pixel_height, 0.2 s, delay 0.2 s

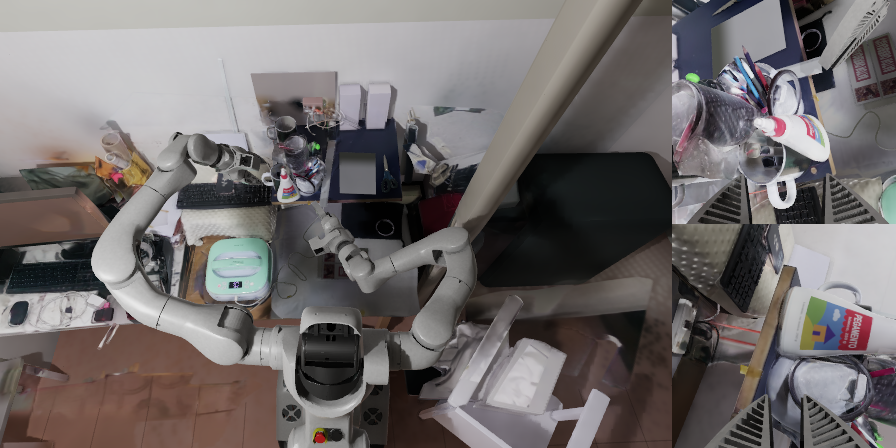R -73 1202 755, -42 31 85, -30 -94 19, 23. L -253 1030 784, 35 85 40, -15 47 -87, 58. Camera 1597, 0 87 49, 100 0 0

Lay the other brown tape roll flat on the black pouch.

R315205403502499499501 L261172567500500500502
